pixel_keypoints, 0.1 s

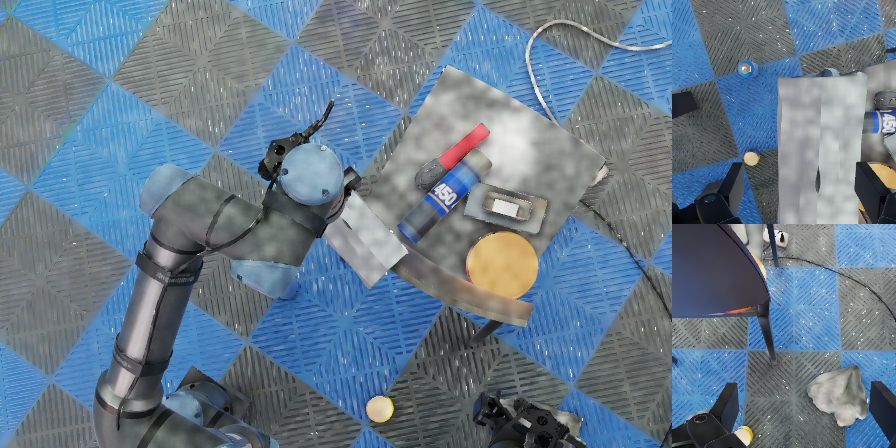R 312 314 1244, 32 -22 92, 84 52 -16, 87. L -20 -18 1196, 3 14 99, 76 -65 7, 75. Camera 1617, -6 -19 -98

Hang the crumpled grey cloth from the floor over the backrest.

L441447508472438507425498507
